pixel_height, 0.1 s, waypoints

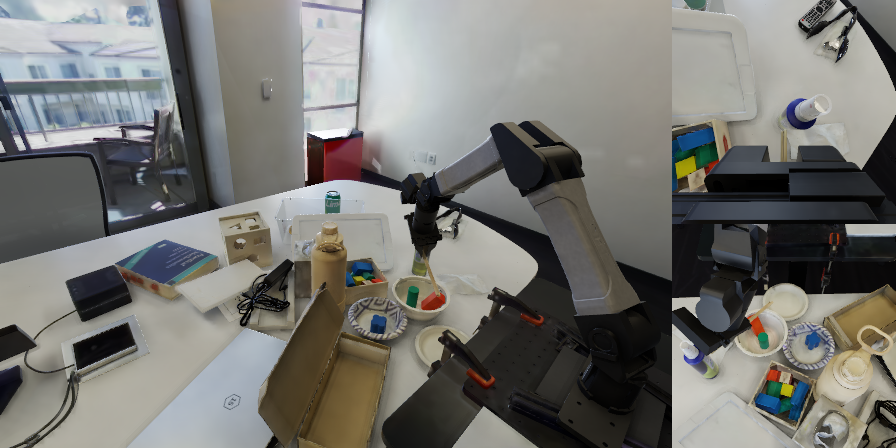R 263 510 783, 14 86 50, 99 -16 1, 7. Camera 637, 1 47 88, 100 -3 0

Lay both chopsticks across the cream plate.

R422256133483475502494
